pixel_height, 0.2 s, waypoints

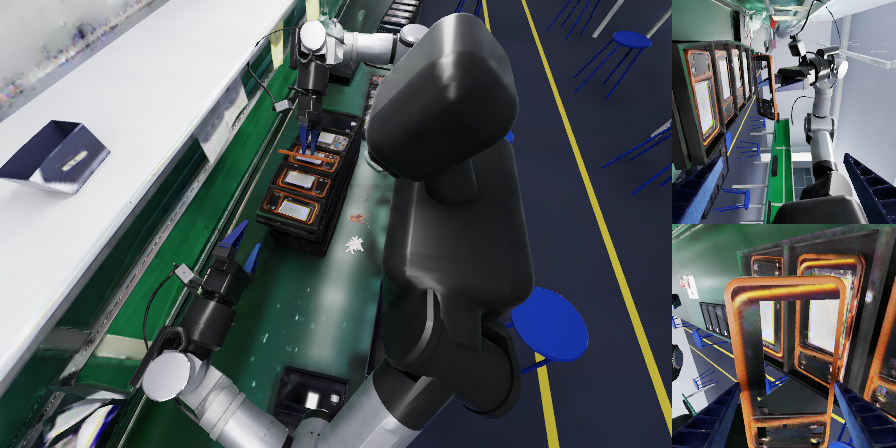R -87 554 590, -17 71 -68, 21 70 68, 78. L -193 511 276, 22 0 98, 0 -100 0, 103. Camera 884, 0 86 52, 100 0 0

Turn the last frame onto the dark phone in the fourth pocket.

R311145325512502497459 L251236373500500500501
